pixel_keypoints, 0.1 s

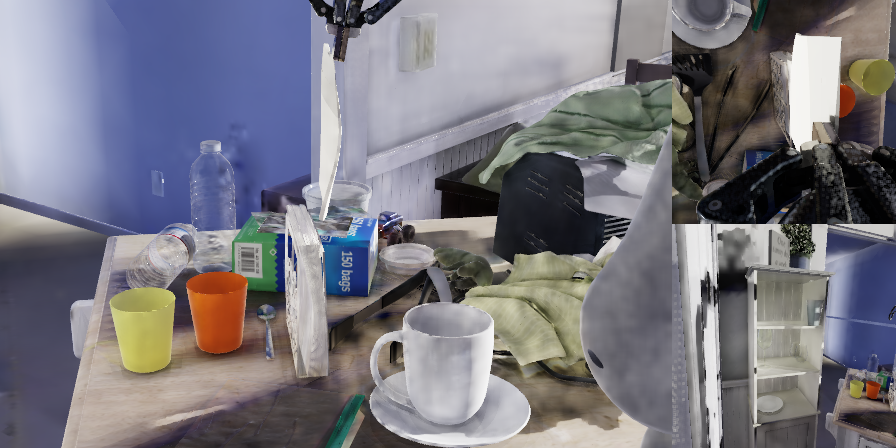R 4 -187 988, -17 94 29, -98 -14 -12, 2. Camera 516, 0 -95 -32

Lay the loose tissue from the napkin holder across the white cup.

R580117462545267466530259467
